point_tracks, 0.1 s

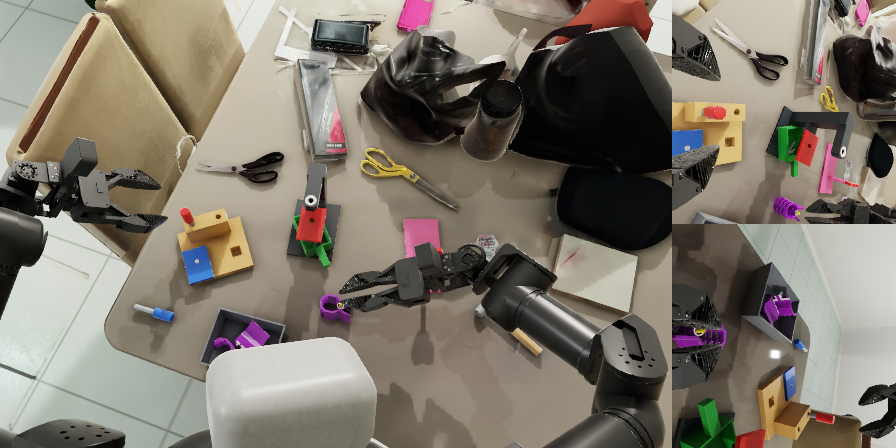R 19 143 1127, -92 24 31, -10 -91 41, 14. L -332 -40 1089, 71 6 70, 31 86 -39, 65. Camera 1164, 1 -42 -91
0: (403.7, 283.6, 1.090)
1: (346.4, 304.9, 1.120)
2: (344.5, 288.3, 1.134)
10: (98.6, 196.9, 1.004)
11: (165.9, 222.3, 1.072)
12: (157.3, 184.4, 1.106)

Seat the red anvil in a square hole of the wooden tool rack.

0: (423.1, 281.2, 1.095)
1: (366.1, 302.7, 1.128)
2: (364.1, 286.7, 1.141)
10: (98.6, 196.9, 1.005)
11: (166.0, 222.6, 1.072)
12: (157.2, 184.1, 1.106)
